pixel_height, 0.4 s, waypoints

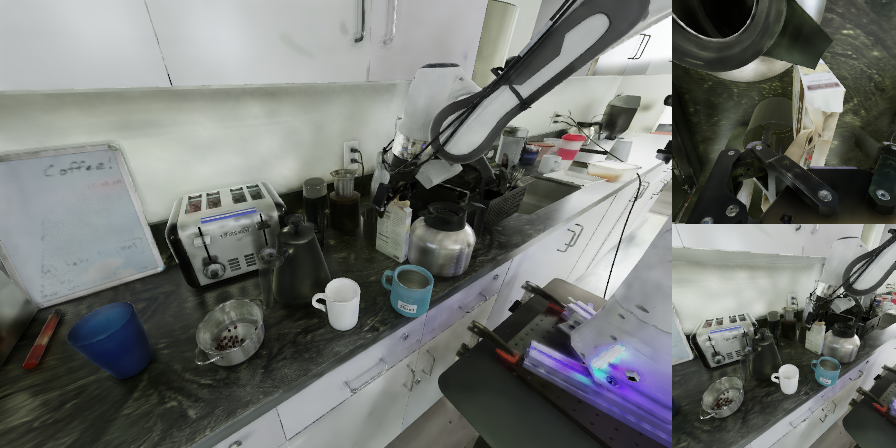R 141 300 593, -15 97 20, -76 1 -65, 87. Camera 443, -2 49 87, 100 3 0

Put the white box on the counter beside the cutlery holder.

R392212140502502499501
